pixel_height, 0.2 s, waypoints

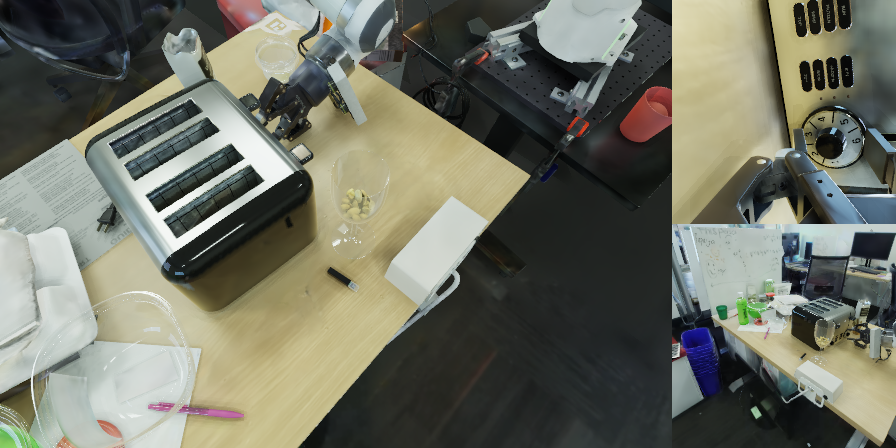R -136 578 477, -66 32 -68, -35 -93 -10, 47. Camera 632, 1 89 46, 100 -1 0

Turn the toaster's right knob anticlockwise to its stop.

R274133060500501491501
